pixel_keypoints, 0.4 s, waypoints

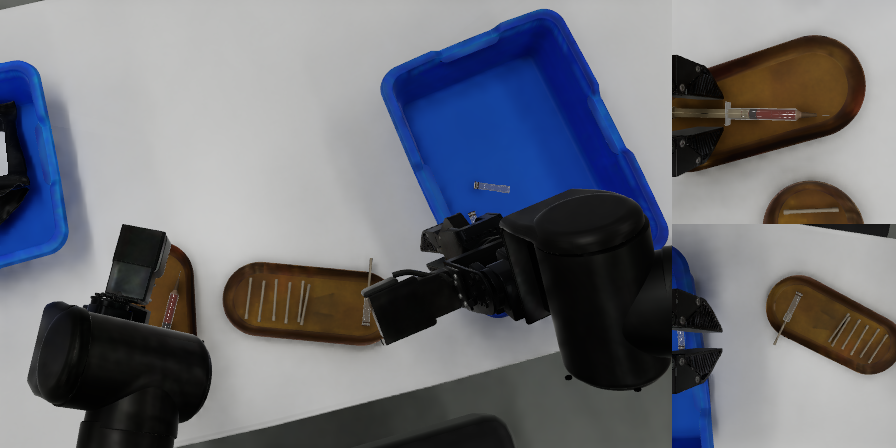R 110 33 913, -20 -2 98, -35 -93 -9, 15. L -212 160 990, 0 19 98, 98 20 -3, 26. Camera 1021, 0 -19 -98

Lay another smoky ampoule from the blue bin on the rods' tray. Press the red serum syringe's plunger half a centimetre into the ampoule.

R675476509649498508623484508 L296699501341710500300696501
